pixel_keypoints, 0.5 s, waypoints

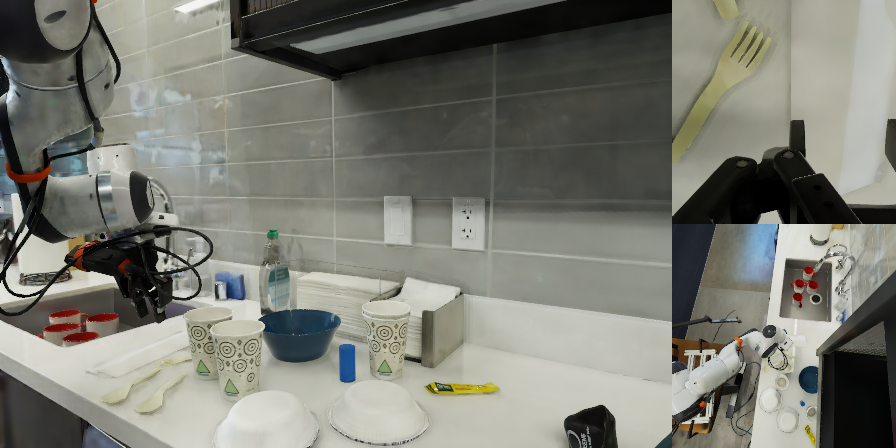R -373 183 905, 7 93 36, -89 -11 44, 43. Camera 351, -1 -100 -9

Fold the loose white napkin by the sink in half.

R238480400278577385242570412
